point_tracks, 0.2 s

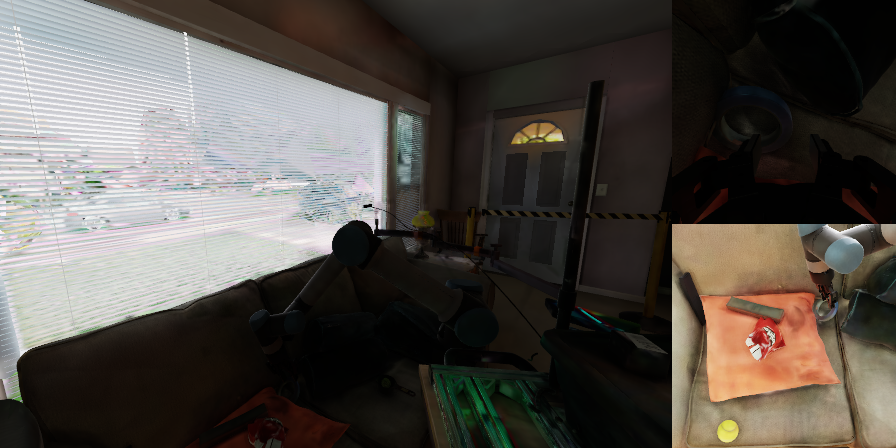R -185 605 1068, 33 90 28, 90 -21 -37, 44. Camera 905, -1 -99 -17
0: (277.2, 353.9, 1.035)
1: (282.4, 377.1, 1.080)
2: (296.0, 377.1, 1.057)

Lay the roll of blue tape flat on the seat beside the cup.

0: (277.3, 354.9, 1.033)
1: (282.6, 378.1, 1.079)
2: (296.3, 378.0, 1.055)
